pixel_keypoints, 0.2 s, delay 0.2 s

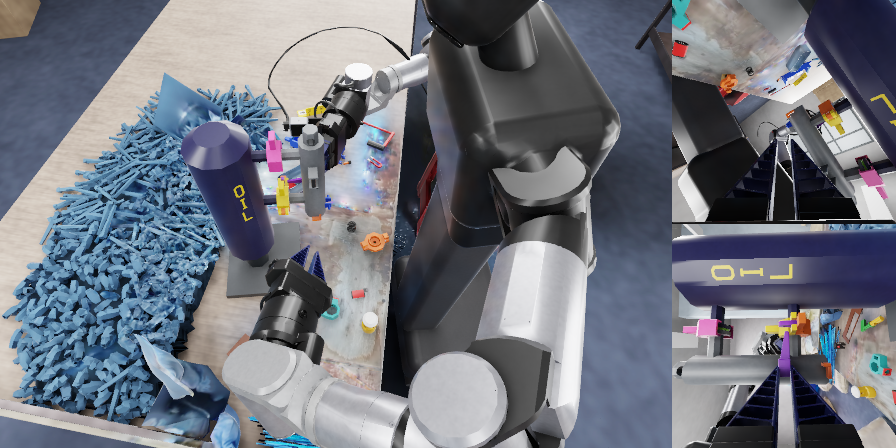R -51 -100 781, -43 75 -50, -1 55 83, 15. L -47 55 709, 12 -52 85, -78 -57 -24, 19. Camera 887, 0 -53 -85

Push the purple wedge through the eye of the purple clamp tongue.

R499375502474425510475434494 L462608500468536501482551499
